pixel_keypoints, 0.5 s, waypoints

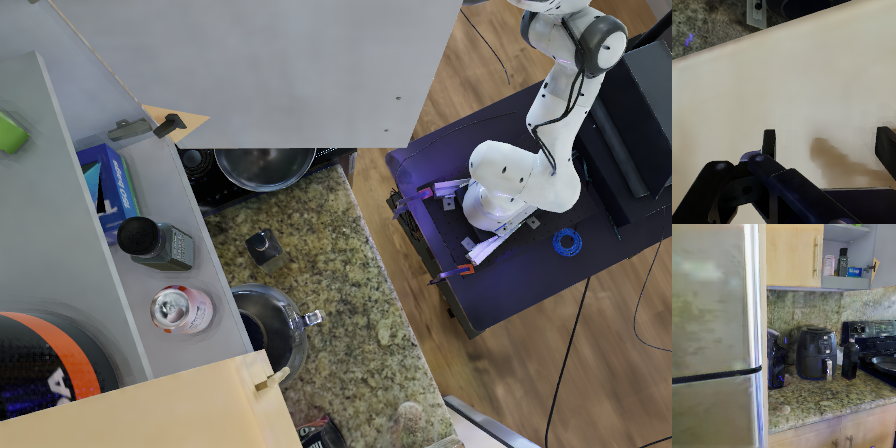R -40 -203 884, -45 83 32, 86 50 -9, 72. Camera 1469, 0 -18 -98

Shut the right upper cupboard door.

R517300487449361491493421487
